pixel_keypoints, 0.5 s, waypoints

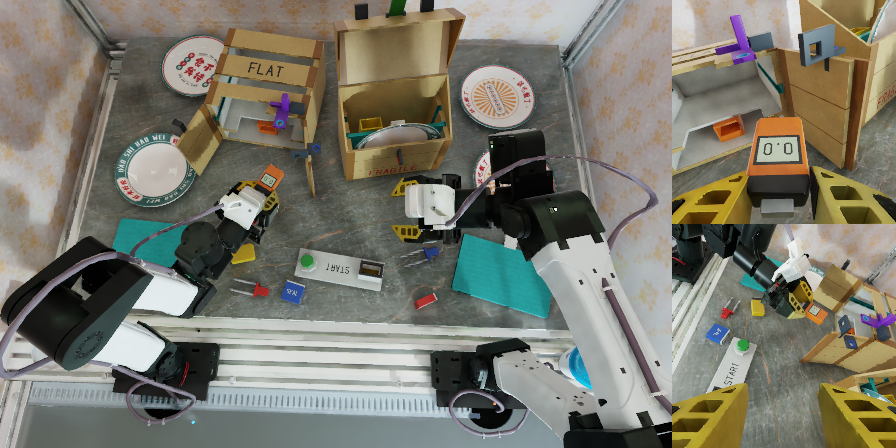R 97 -19 631, -85 2 52, -2 -100 1, 43. L -143 -65 803, 47 -77 43, 86 51 -2, 34. Camera 844, -1 -32 -95

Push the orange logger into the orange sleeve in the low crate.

R644473499564503500564446498 L396493564423425569414420569
